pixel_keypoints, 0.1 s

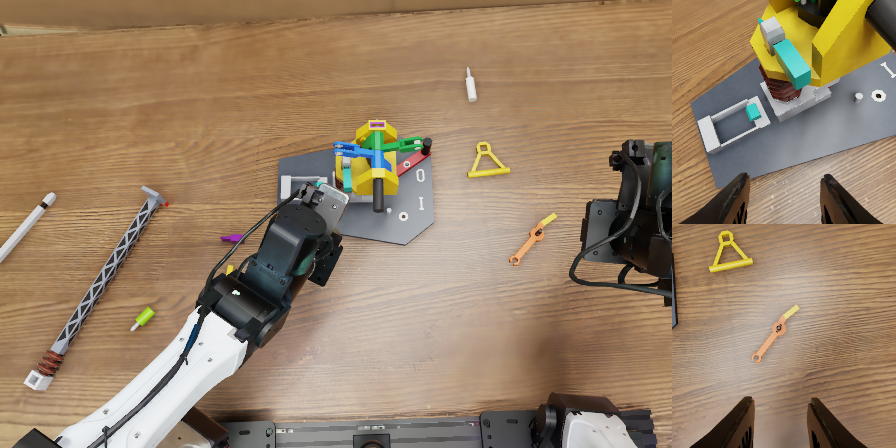R 326 0 689, 7 -13 99, 99 8 -6, 28. L -25 1 811, 26 -43 86, 89 45 -5, 37. Camera 900, -4 -33 -94

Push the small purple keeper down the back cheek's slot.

R811522500746497500782502500 L444553497488527506461493505
